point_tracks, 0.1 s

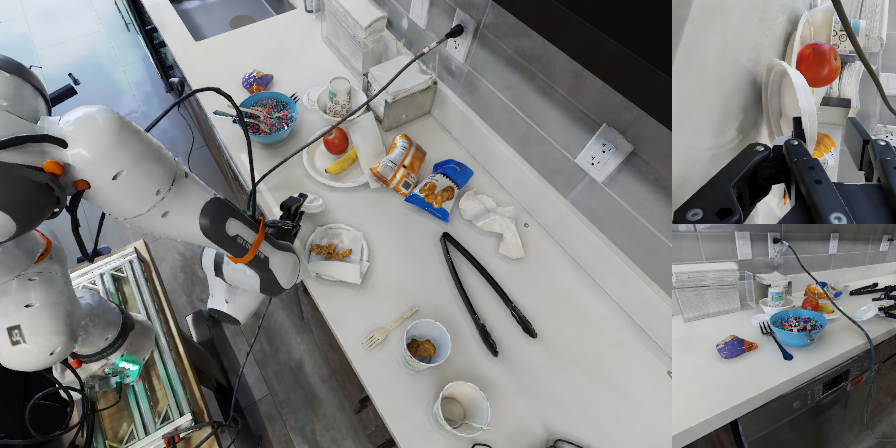R -83 -50 972, 36 -66 66, 8 -69 -72, 36. Camera 880, 0 -51 -86
0: (279.5, 236.7, 0.893)
1: (301.9, 211.4, 0.993)
2: (302.2, 194.9, 0.952)

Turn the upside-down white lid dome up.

0: (276.5, 236.5, 0.883)
1: (296.7, 222.7, 0.999)
2: (299.7, 200.2, 0.963)
